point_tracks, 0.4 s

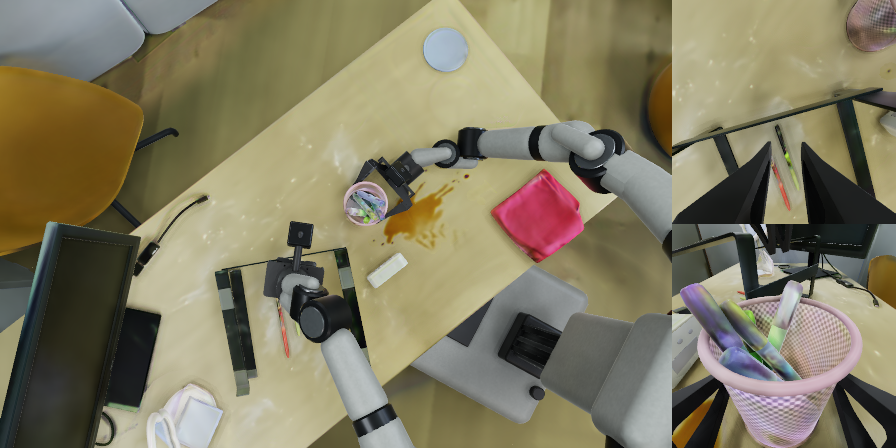R 64 -42 1157, -75 65 13, -65 -75 4, 84. L -78 86 1067, -3 -20 98, 99 14 6, 26. Camera 1200, 0 -7 -100
0: (410.2, 165.8, 1.142)
1: (382.7, 222.8, 1.155)
2: (350.2, 185.4, 1.159)
10: (293.0, 288.0, 0.950)
11: (307.5, 269.9, 1.069)
12: (283.9, 266.7, 1.066)

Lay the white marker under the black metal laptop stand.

0: (410.1, 165.8, 1.142)
1: (381.6, 221.5, 1.155)
2: (351.2, 186.5, 1.159)
10: (311.6, 248.3, 0.917)
11: (322.9, 245.6, 1.038)
12: (302.3, 232.0, 1.034)
